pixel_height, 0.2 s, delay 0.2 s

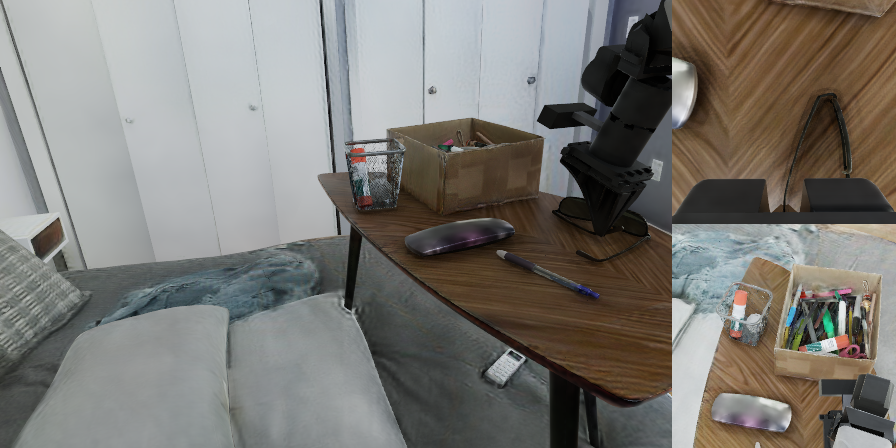R 359 280 589, -24 94 24, 86 9 50, 1. Camera 304, -2 39 92, 100 6 0

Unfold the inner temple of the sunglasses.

R580226029498546508499
